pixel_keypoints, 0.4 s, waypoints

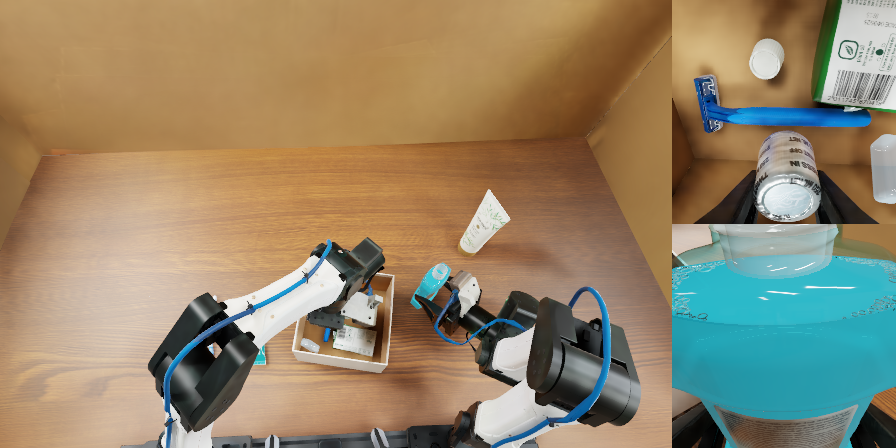R 206 141 827, -67 -48 57, 72 -59 35, 65. L -27 184 806, -15 43 89, -14 88 -45, 31. Camera 854, 1 -49 -87

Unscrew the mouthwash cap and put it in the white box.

R642649502586608509599588493 L494614521483649519486627510
